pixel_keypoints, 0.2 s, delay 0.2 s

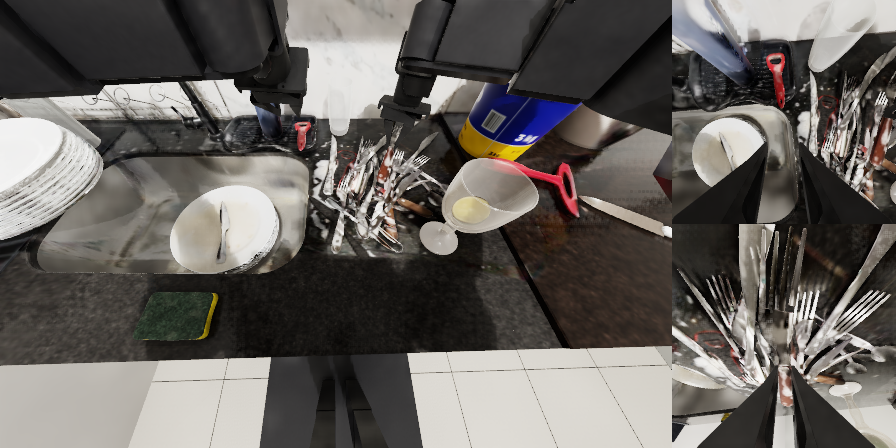R 134 -189 451, -10 67 74, 93 33 -17, 14. L -90 -216 356, 2 8 100, 100 7 -3, 36. Base. Camera 357, 1 -50 -87

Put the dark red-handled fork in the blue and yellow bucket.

R578279467552371476562376479 L427233500468332500437329500 B500500500
